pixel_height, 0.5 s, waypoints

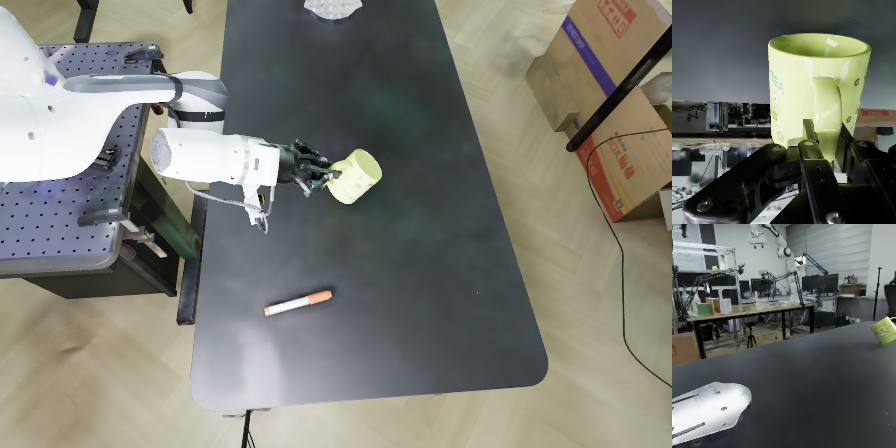R 5 657 473, 82 51 26, -30 -1 95, 18. Camera 768, 1 89 46, 100 -2 0

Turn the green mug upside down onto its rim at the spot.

R310182069495496511482
